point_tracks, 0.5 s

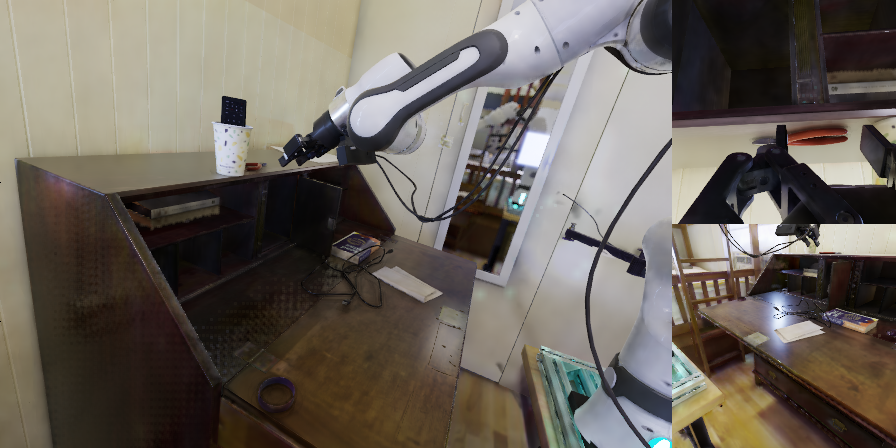R -109 -152 796, -72 41 56, -54 18 -82, 60. Camera 421, 17 -93 -32
0: (326.0, 133.9, 0.729)
1: (301.7, 161.3, 0.829)
2: (280.4, 162.0, 0.763)

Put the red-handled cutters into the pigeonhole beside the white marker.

0: (311.5, 122.4, 0.761)
1: (296.4, 150.5, 0.870)
2: (271.6, 149.5, 0.812)
